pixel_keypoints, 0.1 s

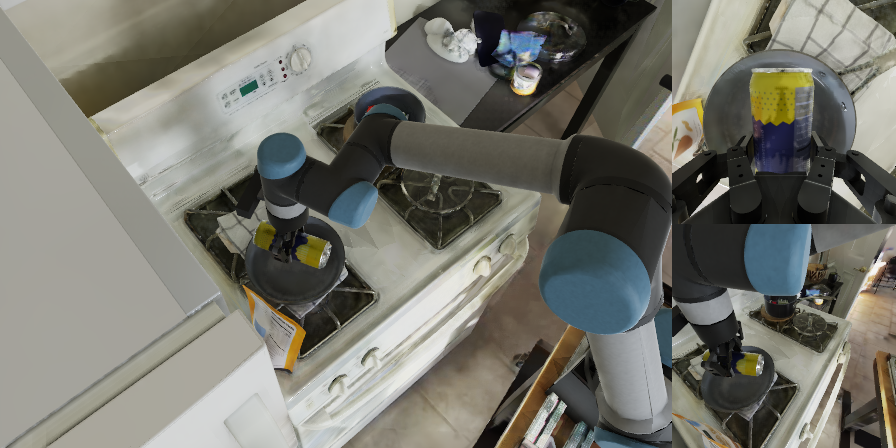R -86 39 1141, 0 51 86, 36 -80 48, 54. Camera 1140, 0 -51 -86

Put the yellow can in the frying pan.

R453496519454553526461532509
